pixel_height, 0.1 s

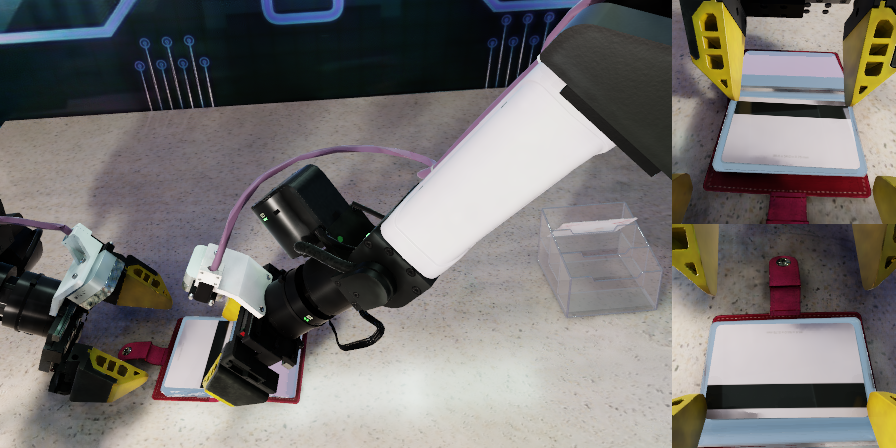R -132 471 351, -76 65 4, 6 1 100, 84. L -211 465 361, 89 46 -2, -2 -1 -100, 95. Camera 495, -2 66 75, 100 4 0

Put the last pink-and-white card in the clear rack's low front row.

R225342032501499507496 L150335030500498500501
